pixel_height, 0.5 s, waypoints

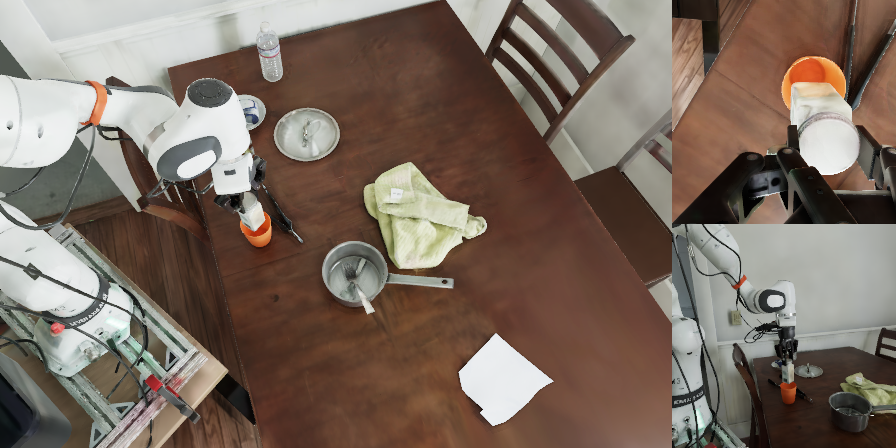R -202 917 522, 0 100 -1, 58 1 82, 44. Camera 1123, 0 89 45, 100 0 0

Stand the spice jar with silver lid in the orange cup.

R248200203502501499460
